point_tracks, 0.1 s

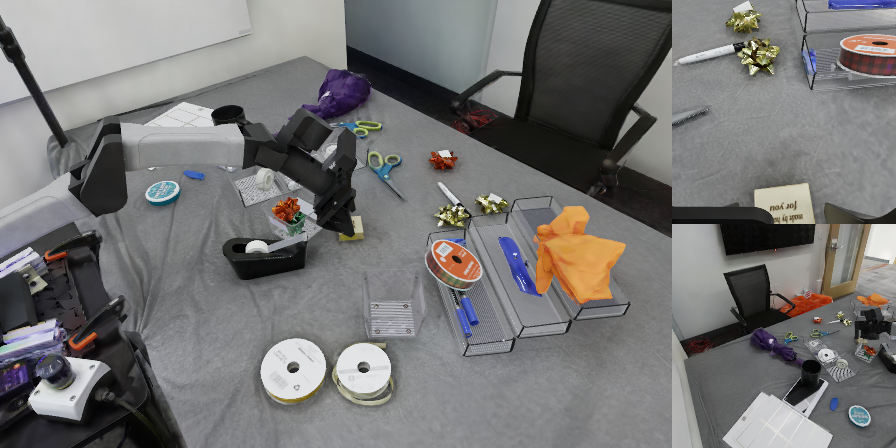R 27 -8 887, 80 48 37, -6 66 -75, 74. Camera 624, -6 -74 -67
0: (300.8, 190.1, 0.843)
1: (349.9, 205.6, 0.922)
2: (348.4, 235.7, 0.852)

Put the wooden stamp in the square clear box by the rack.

0: (301.0, 193.4, 0.854)
1: (349.1, 208.3, 0.934)
2: (348.2, 238.0, 0.864)
